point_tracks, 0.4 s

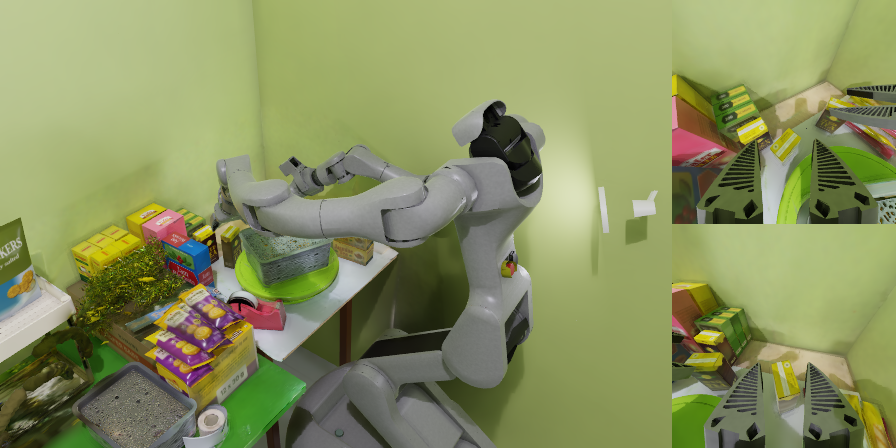R -234 -71 1910, -74 30 60, 41 -51 75, 79. L -331 1 1768, -22 34 91, 93 -22 30, 93. Camera 1163, 0 -83 -56
0: (291.0, 190.8, 1.838)
1: (258.8, 210.2, 1.873)
2: (273.6, 195.8, 1.948)
10: (231.7, 210.1, 1.658)
11: (247.4, 220.4, 1.785)
12: (211.6, 228.3, 1.751)

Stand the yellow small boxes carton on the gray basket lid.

0: (290.9, 190.8, 1.838)
1: (258.8, 210.2, 1.873)
2: (273.6, 195.7, 1.948)
10: (231.2, 212.3, 1.663)
11: (247.7, 222.4, 1.790)
12: (211.4, 230.0, 1.756)
